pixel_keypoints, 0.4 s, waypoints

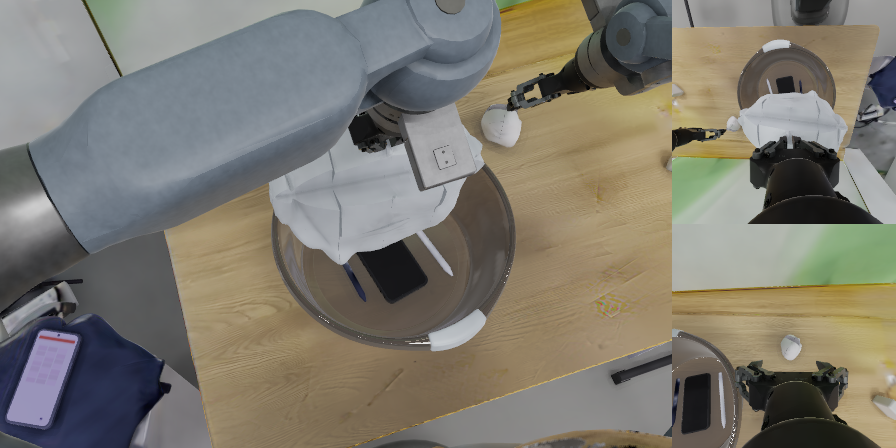R 322 -197 928, -11 7 99, 95 -28 13, 103. L 57 -93 678, -1 10 99, -95 31 -4, 12. Camera 948, 0 -42 -91

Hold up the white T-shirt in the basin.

R738281500665331500733303499 L560338500541386500556378500
